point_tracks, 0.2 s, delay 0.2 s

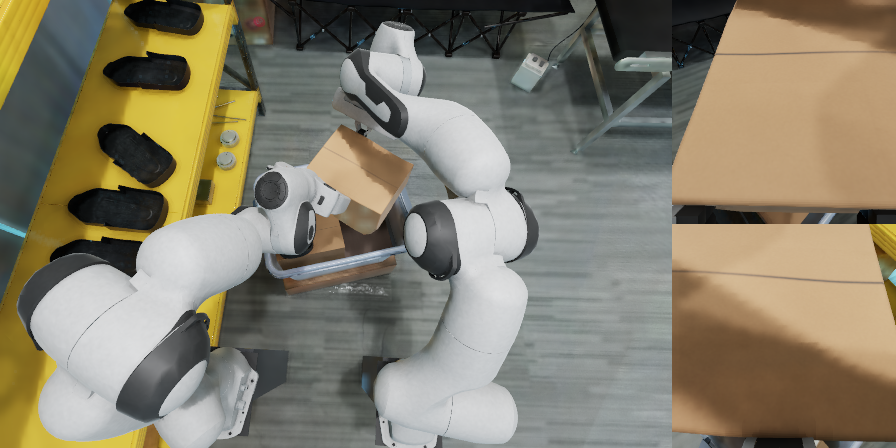R 71 -249 997, -22 63 75, -85 -50 16, 0. L -45 -99 948, 27 -13 95, 85 49 -17, 70. Camera 1120, 0 -33 -94
0: (375.2, 93.6, 0.907)
1: (365.0, 134.5, 0.995)
2: (358.7, 131.2, 0.998)
10: (302.3, 187.5, 0.834)
11: (333.6, 193.9, 0.941)
12: (304.3, 177.6, 0.956)

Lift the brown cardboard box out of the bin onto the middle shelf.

0: (367.6, 94.9, 0.900)
1: (357.5, 136.9, 0.984)
2: (351.2, 133.5, 0.988)
10: (296.2, 182.9, 0.823)
11: (329.1, 189.6, 0.929)
12: (299.8, 172.6, 0.945)
